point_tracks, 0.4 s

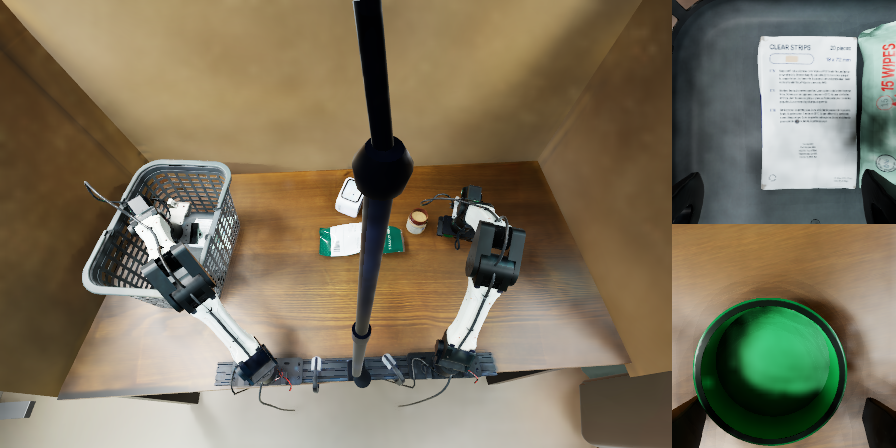R 414 36 1121, 6 29 95, 98 16 -11, 88. L -496 36 1045, 1 11 99, 100 6 -2, 80. Camera 993, -2 -53 -85
0: (462.1, 224.4, 1.007)
1: (436.1, 231.6, 1.127)
2: (466.7, 236.6, 1.115)
10: (168.2, 231.7, 0.926)
11: (202.6, 235.7, 1.044)
12: (172.9, 233.8, 1.046)

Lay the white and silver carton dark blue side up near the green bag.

0: (462.1, 224.4, 1.006)
1: (436.0, 231.6, 1.127)
2: (466.8, 236.6, 1.115)
10: (180.3, 235.6, 0.981)
11: (212.9, 239.0, 1.096)
12: (185.3, 238.1, 1.102)
